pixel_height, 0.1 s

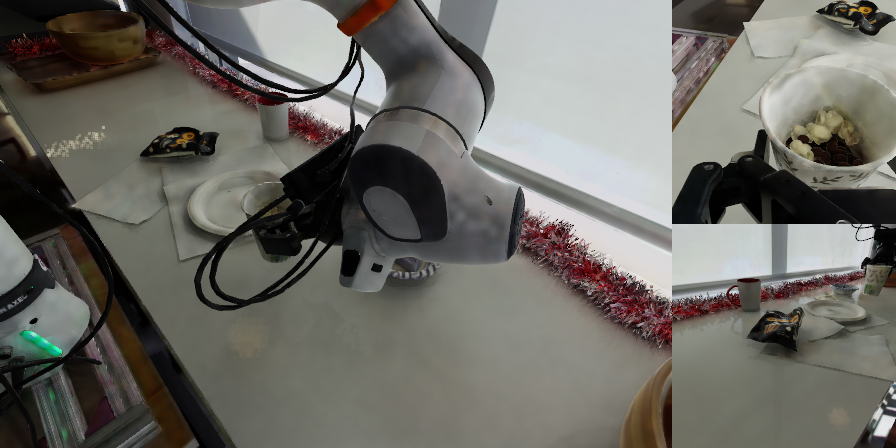R -85 361 410, -75 43 51, 56 -1 83, 83. Camera 494, 2 68 74, 100 -3 0

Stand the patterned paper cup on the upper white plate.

R261194133496514498499
